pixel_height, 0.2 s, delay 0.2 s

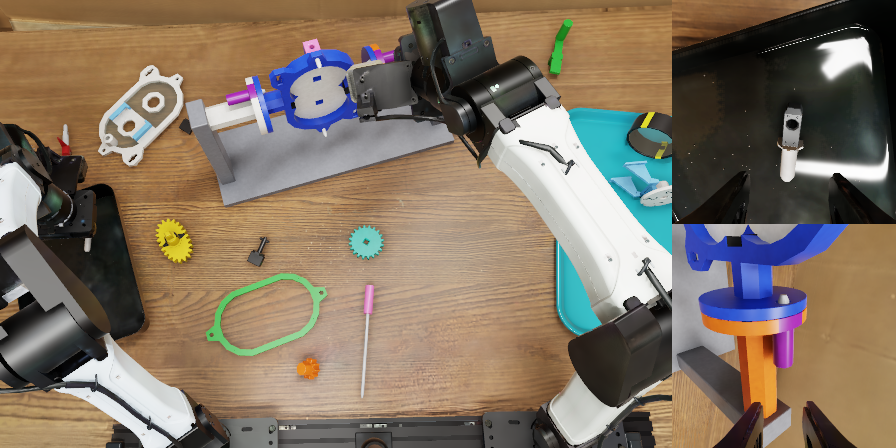R 84 630 440, -19 71 68, -21 -71 68, 21. L -439 851 292, -12 99 7, 99 11 9, 39. Camera 908, -2 94 33, 100 2 0

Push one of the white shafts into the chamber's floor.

R411064278500500500499 L083221037506509488501
